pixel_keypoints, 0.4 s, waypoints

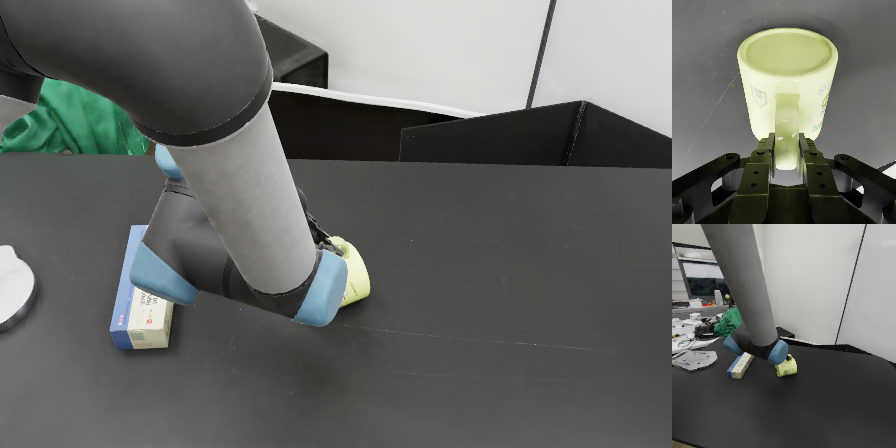R -12 31 977, 50 40 77, -47 -62 63, 16. Camera 821, 0 -71 -70

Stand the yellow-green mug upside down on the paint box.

R452448476494523487488508477
